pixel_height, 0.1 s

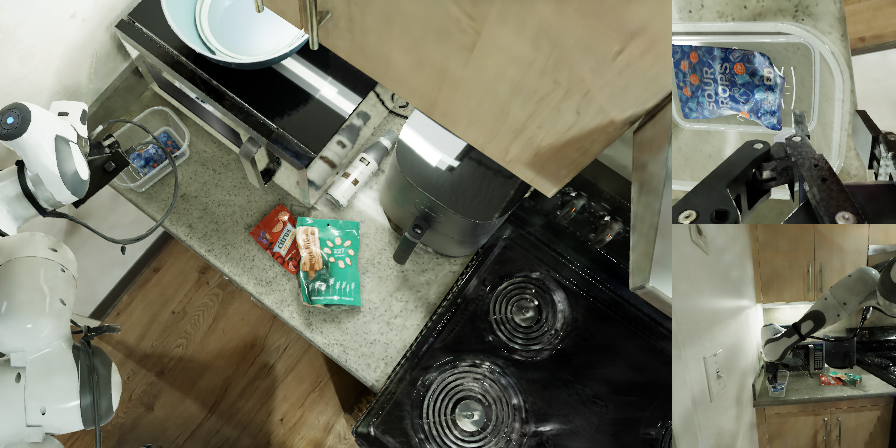R -481 1282 451, 11 99 11, -75 15 -64, 35. Camera 1373, 0 97 25, 100 0 0

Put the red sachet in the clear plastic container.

R111169129504509494504
